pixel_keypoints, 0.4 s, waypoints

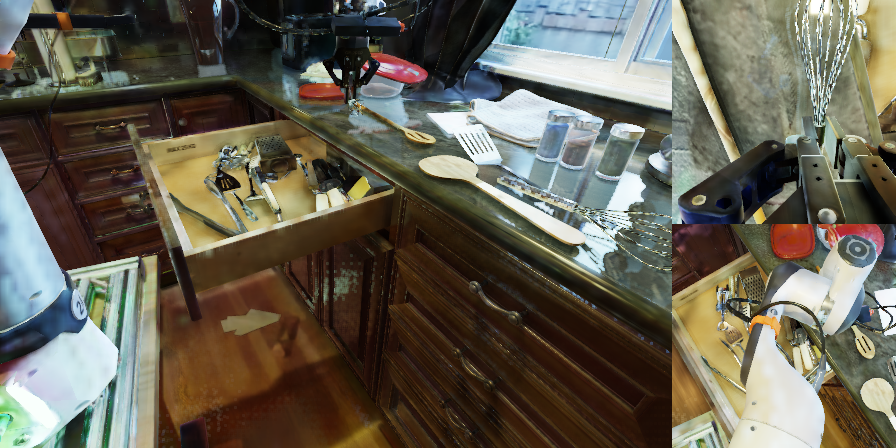R 33 -302 875, -2 82 57, -98 8 -16, 9. Camera 293, 0 -83 -55

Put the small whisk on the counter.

R522258545525335538517336540
